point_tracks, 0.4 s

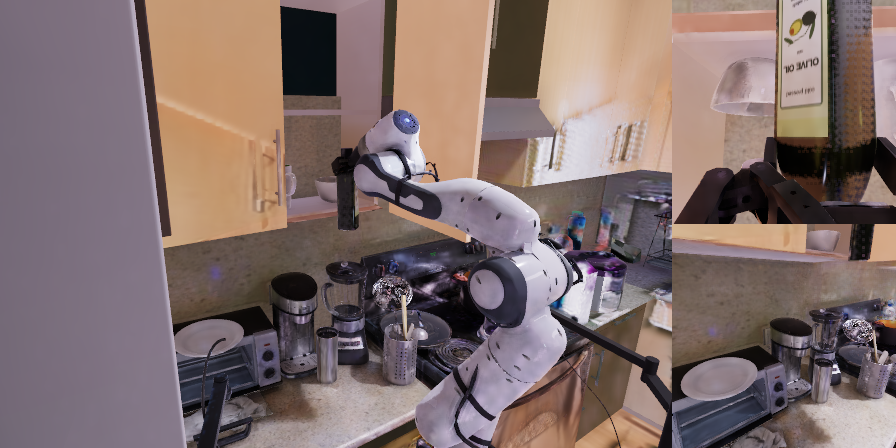R 34 -163 1233, -37 22 90, -91 13 -40, 72. Camera 926, 0 -96 -27
0: (363.8, 157.0, 1.124)
1: (360.0, 170.2, 1.251)
2: (333.4, 172.4, 1.214)

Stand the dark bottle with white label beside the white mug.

0: (362.6, 135.4, 1.108)
1: (348.9, 150.3, 1.224)
2: (334.4, 151.1, 1.198)
